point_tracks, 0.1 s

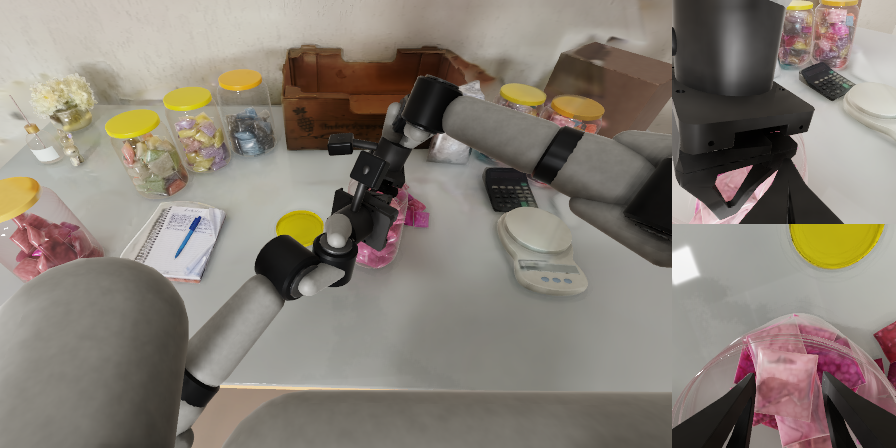R 61 -48 643, -33 70 64, 11 -64 76, 43. L 89 -40 573, 62 -38 69, 77 46 -43, 0. Base. Camera 586, 0 -69 -72
0: (394.8, 147.0, 0.566)
1: (366.9, 209.3, 0.619)
2: (368.1, 190.3, 0.667)
10: (346.3, 228.4, 0.491)
11: (392.5, 203.6, 0.569)
12: (382.7, 198.6, 0.578)
base: (0.000, 0.000, 0.000)

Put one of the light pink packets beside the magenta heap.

0: (393.6, 148.4, 0.569)
1: (365.8, 210.2, 0.622)
2: (367.1, 190.9, 0.670)
10: (345.7, 231.8, 0.495)
11: (391.3, 209.1, 0.576)
12: (381.7, 204.2, 0.585)
base: (0.000, 0.000, -0.001)
